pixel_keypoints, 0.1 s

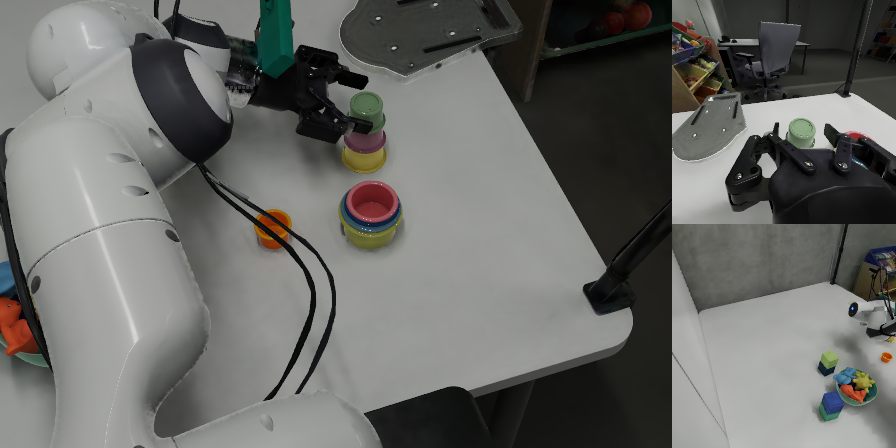R 42 -162 1397, 91 19 36, 6 81 -58, 80. Camera 1152, 0 -58 -81

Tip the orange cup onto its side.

R438287493518275494524361492
